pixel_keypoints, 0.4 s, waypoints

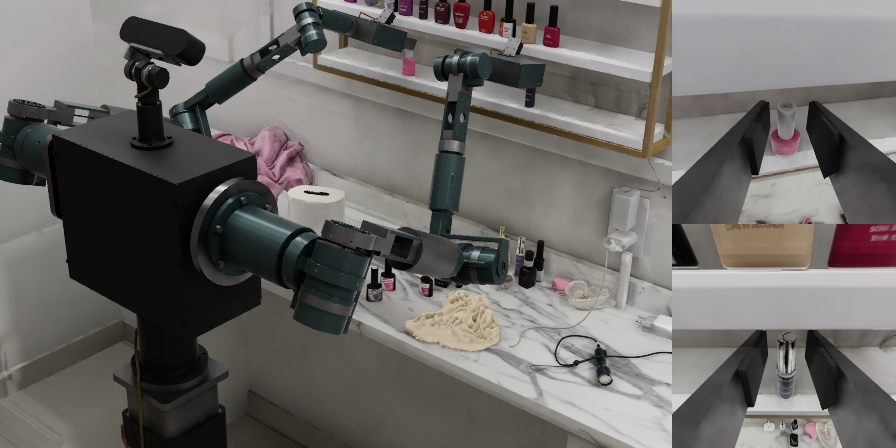R 376 -306 2010, 66 -12 74, 74 30 -61, 30. L 146 -389 2205, 73 8 67, 62 34 -71, 29. Base. Head 0 37. Camera 1061, 0 -90 -43

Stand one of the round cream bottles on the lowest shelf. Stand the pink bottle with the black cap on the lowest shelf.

R648276489672271489692278491 L515218492565239490548230493 B500500500 E500500
